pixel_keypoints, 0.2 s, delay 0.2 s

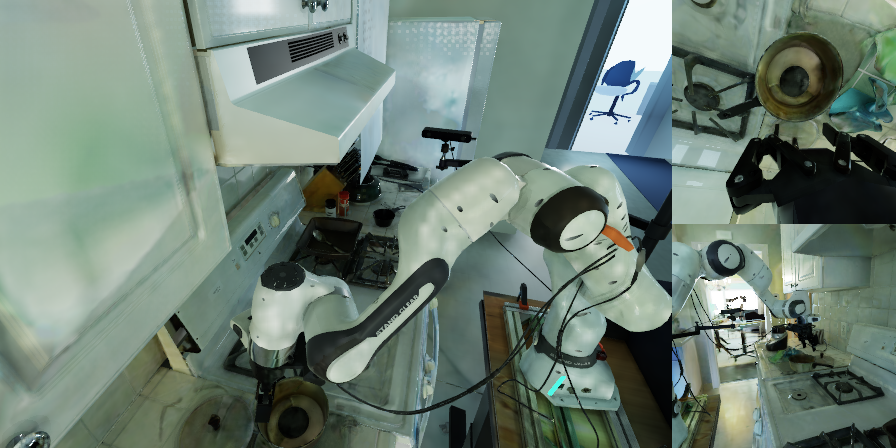R -152 367 709, -21 84 50, 9 52 -85, 78. Camera 803, 0 -84 -54

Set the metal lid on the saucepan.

R405719506395738497386803506
